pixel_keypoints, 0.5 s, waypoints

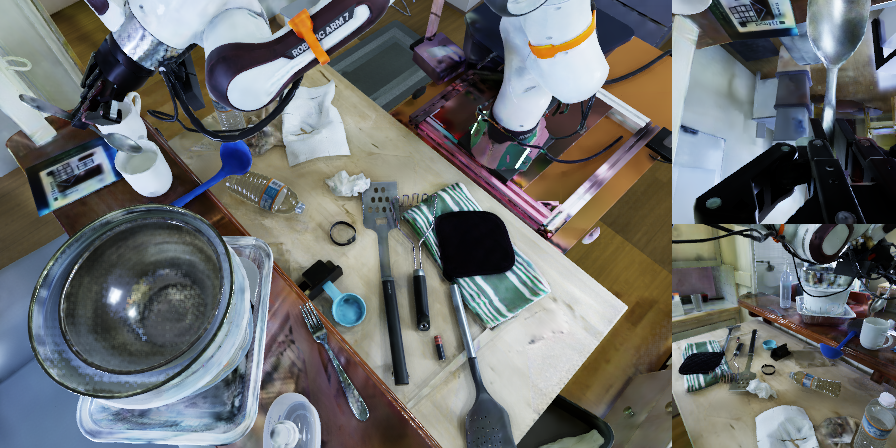R -397 -166 671, -75 48 45, 32 86 -39, 14. Camera 917, 0 -45 -89

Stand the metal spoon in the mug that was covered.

R269259489228325486228340493
